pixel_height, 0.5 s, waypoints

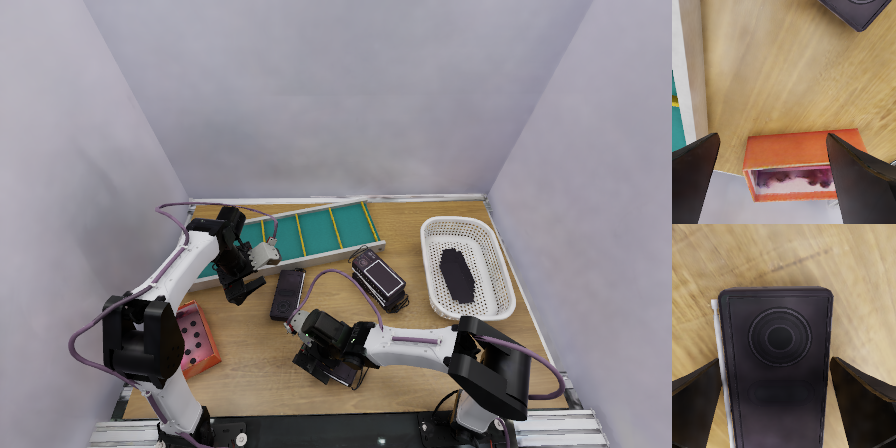R -40 858 242, -48 84 24, 44 0 90, 86. L -275 772 395, 15 99 6, 45 -1 -89, 86. Camera 887, 0 78 62, 100 1 0

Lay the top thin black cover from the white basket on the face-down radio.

R324344115499501498501 L238287115500500500500
